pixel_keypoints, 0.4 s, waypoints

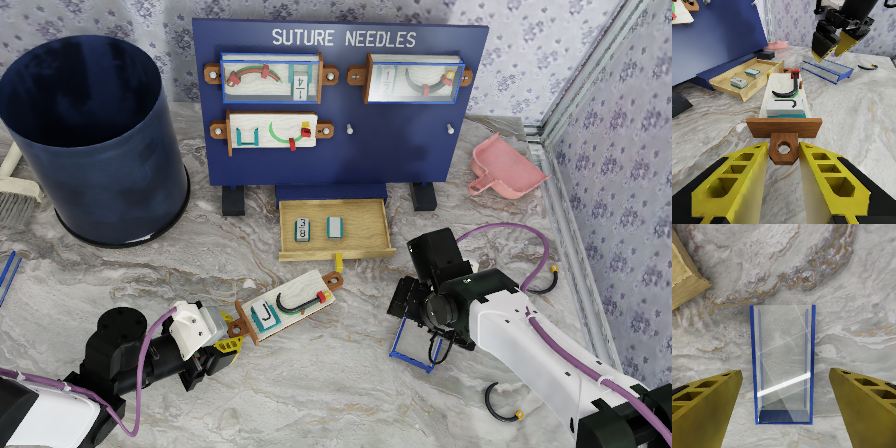R 153 149 853, 2 24 97, 92 38 -11, 85. L -159 164 803, 75 -20 63, 52 76 -39, 28. Camera 841, 11 -51 -85

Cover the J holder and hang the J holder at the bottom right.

R602637531560626527621665526 L320703501401676505391647498
